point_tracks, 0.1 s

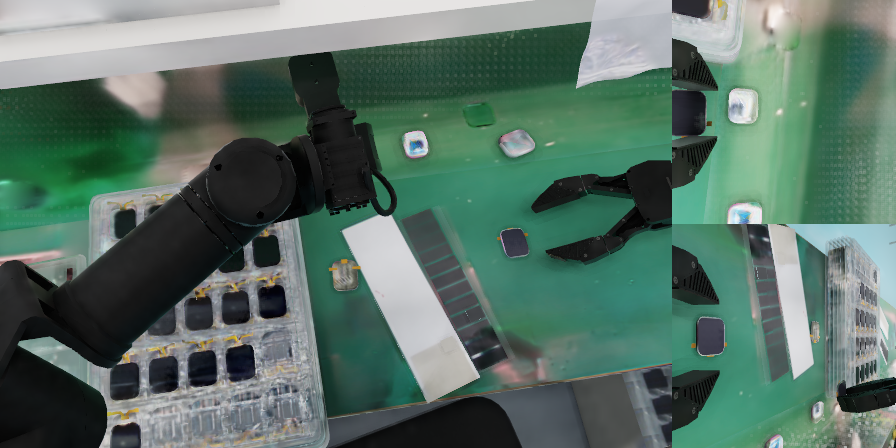R 300 9 763, -83 32 45, -16 -92 36, 64. L 0 -74 754, -5 2 100, 97 -24 6, 44. Camera 753, 0 -37 -93
0: (635.3, 201.9, 0.709)
1: (553.5, 257.7, 0.748)
2: (536.0, 203.7, 0.779)
10: (341.1, 159.4, 0.634)
11: (357.7, 166.3, 0.756)
12: (313.8, 176.9, 0.752)

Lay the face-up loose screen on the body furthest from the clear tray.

0: (635.8, 203.2, 0.710)
1: (554.4, 259.2, 0.749)
2: (536.7, 205.5, 0.780)
10: (327.3, 143.0, 0.652)
11: (341.2, 153.9, 0.774)
12: (302.8, 162.1, 0.769)
